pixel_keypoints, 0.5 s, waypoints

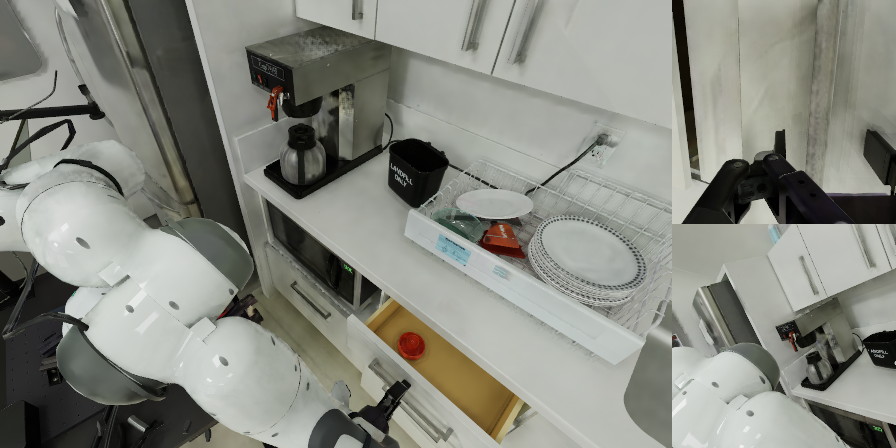R 158 412 807, 64 -16 76, 29 -86 -42, 59. Camera 754, 0 -71 -71

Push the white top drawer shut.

R562754561577737556591702559
